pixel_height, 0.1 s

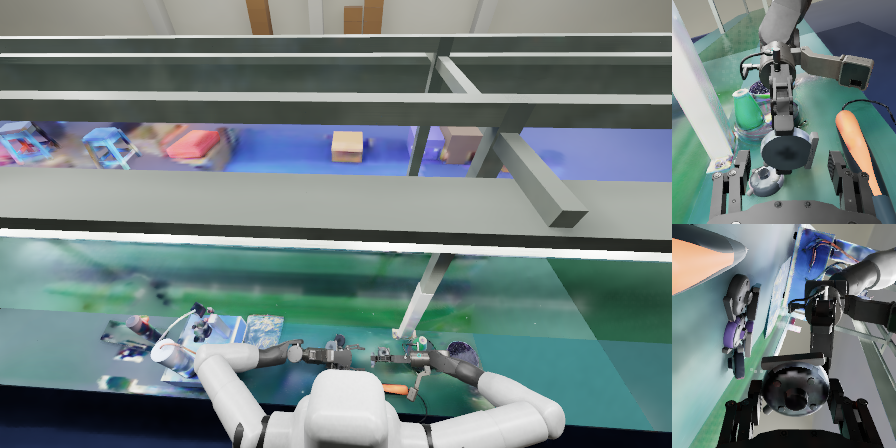R 136 1101 309, -98 16 8, -18 -96 -24, 52. L 87 1084 303, 100 3 -6, -6 27 -96, 64. Camera 1203, -1 72 69, 100 1 0

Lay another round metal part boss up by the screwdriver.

R373357101500503483459 L359359118509502509501
